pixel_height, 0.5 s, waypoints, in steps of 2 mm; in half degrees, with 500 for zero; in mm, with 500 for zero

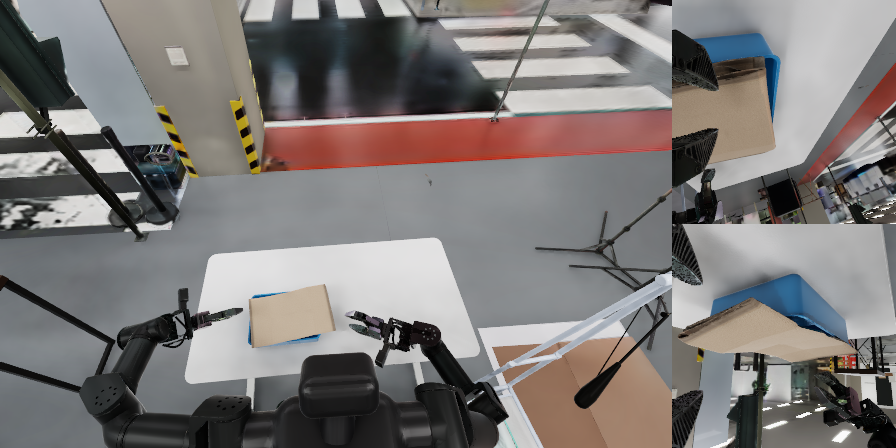R 22 1181 452, -91 21 36, -19 -98 8, 94. L -384 1137 463, 77 46 44, 57 -80 -16, 40. Camera 1298, 0 78 62, 100 1 0

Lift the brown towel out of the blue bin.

R343318059 L242311066473482488503
